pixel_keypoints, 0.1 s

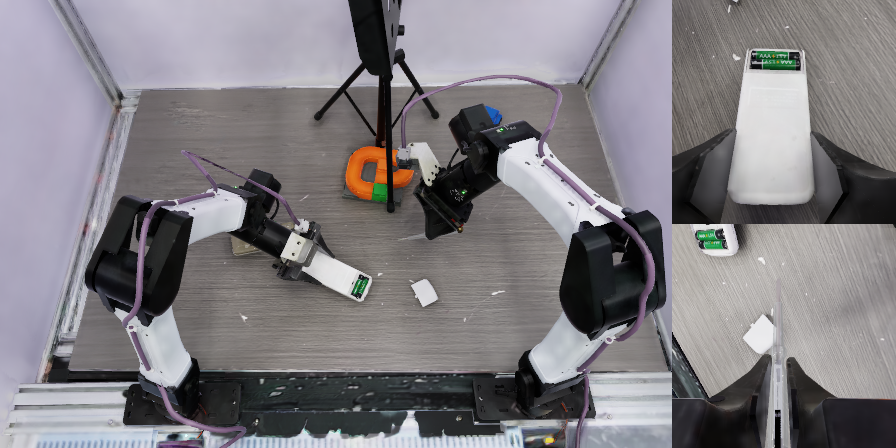R 172 9 939, -54 43 72, 41 -62 67, 13. L -25 83 990, 86 47 22, -42 88 -24, 54. Camera 958, -3 -49 -87

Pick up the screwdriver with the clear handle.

R649448520598501517598489507 L432522500481584502493546498
